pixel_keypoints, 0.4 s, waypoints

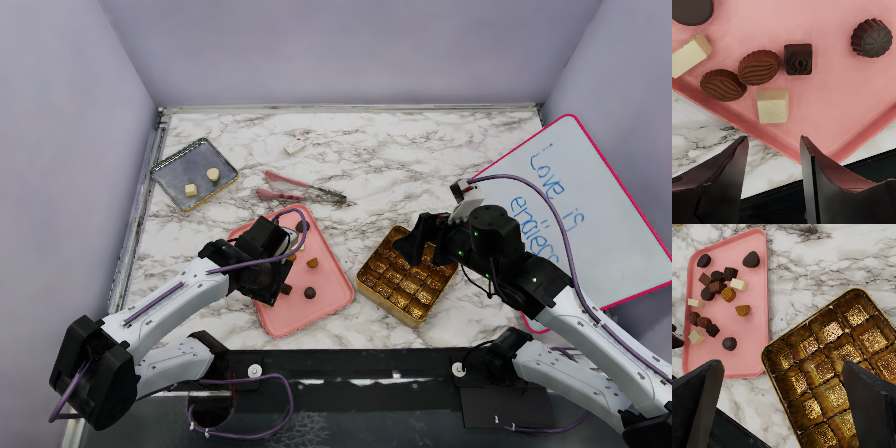R 160 30 839, -55 -38 74, 82 -11 56, 88. L -153 151 934, 15 21 97, 91 35 -22, 38. Camera 953, 0 -50 -87

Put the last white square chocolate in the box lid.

R627565500 L414597506444609507418594506
